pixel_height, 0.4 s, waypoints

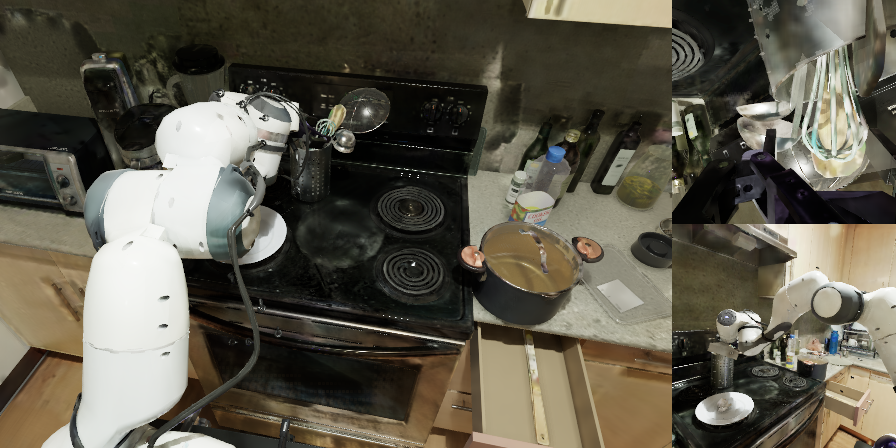R -36 610 1005, 62 51 59, -53 -28 80, 67. Camera 877, 0 69 73, 100 -1 0

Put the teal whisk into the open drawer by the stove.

R325129254499499500499
